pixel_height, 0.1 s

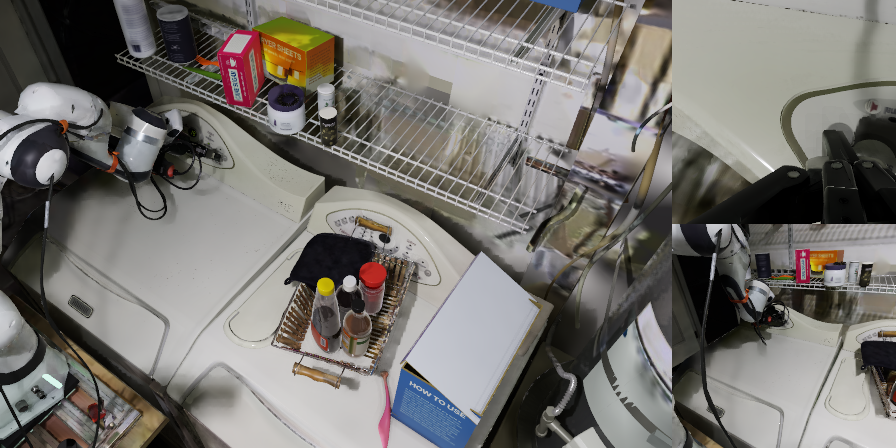R -353 1110 1174, 66 70 28, -67 37 64, 0. Camera 1210, 0 77 64, 100 0 0

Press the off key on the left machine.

R218159092501499502500
